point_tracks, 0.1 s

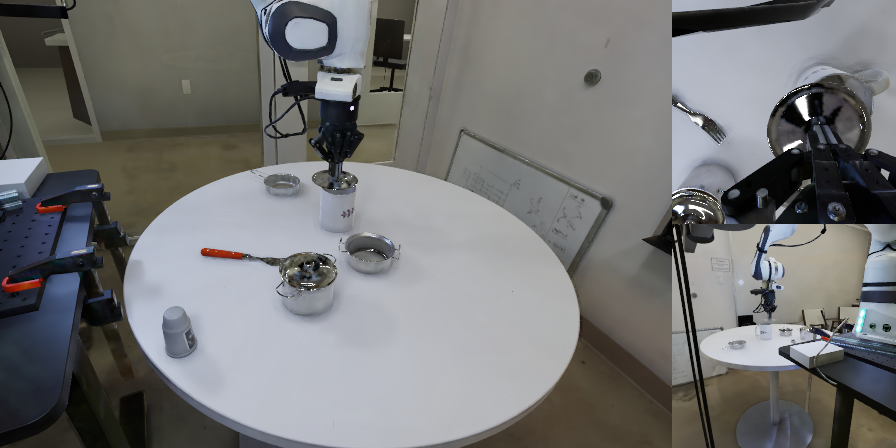R -2 -109 784, -7 84 53, 81 -27 52, 2. Camera 458, 6 -85 -52
0: (339.2, 116.5, 0.720)
1: (330.9, 173.9, 0.778)
2: (339.4, 171.8, 0.790)

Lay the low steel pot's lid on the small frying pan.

0: (322.1, 108.4, 0.745)
1: (316.5, 164.9, 0.802)
2: (323.9, 163.1, 0.813)
